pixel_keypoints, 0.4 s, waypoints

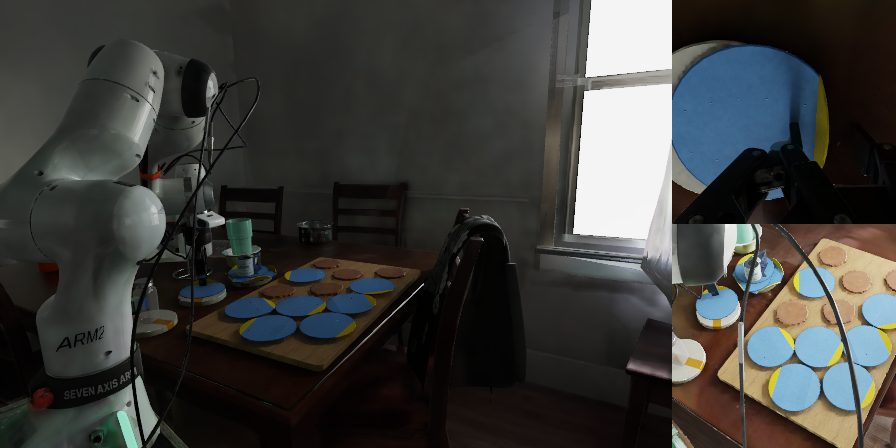R -400 168 1226, 4 98 21, -28 -19 94, 41. Camera 437, -4 -98 -21

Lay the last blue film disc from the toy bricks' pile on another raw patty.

R364525498368586501368579494
